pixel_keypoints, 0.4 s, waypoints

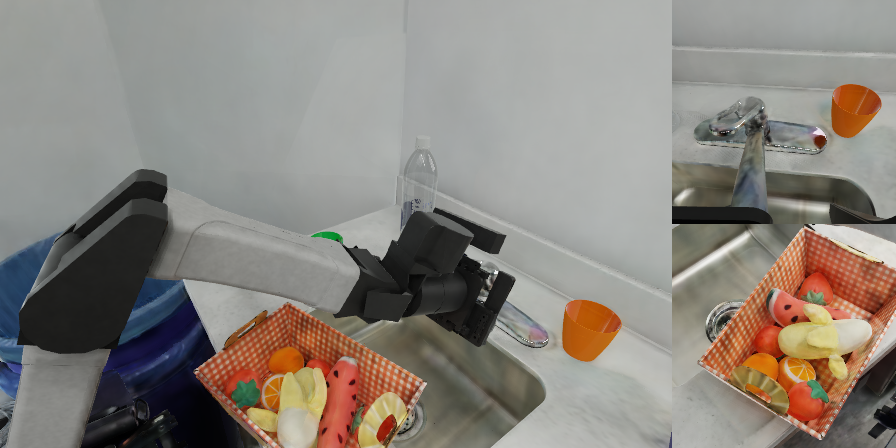R 199 137 571, 72 9 69, 62 37 -70, 74. Camera 515, -4 -87 -49

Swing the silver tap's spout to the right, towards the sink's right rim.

R642685435639631457703677469
